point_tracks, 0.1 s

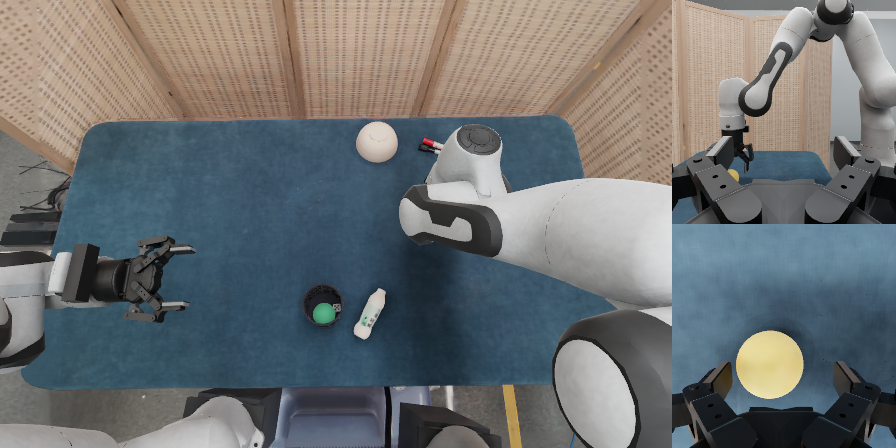R 222 -18 878, -1 36 93, 1 93 -36, 85. L -253 89 612, 98 -8 -16, 2 94 -35, 85. Camera 880, -1 -34 -94
0: (441.5, 195.3, 0.766)
1: (425.3, 197.1, 0.897)
2: (429.8, 237.0, 0.860)
10: (123.7, 280.2, 0.631)
11: (182.8, 308.0, 0.594)
12: (190.5, 246.7, 0.630)

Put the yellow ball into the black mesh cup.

0: (438.3, 194.6, 0.787)
1: (423.4, 195.6, 0.917)
2: (428.0, 234.8, 0.881)
10: (123.8, 280.3, 0.632)
11: (182.8, 308.0, 0.594)
12: (190.4, 246.6, 0.630)
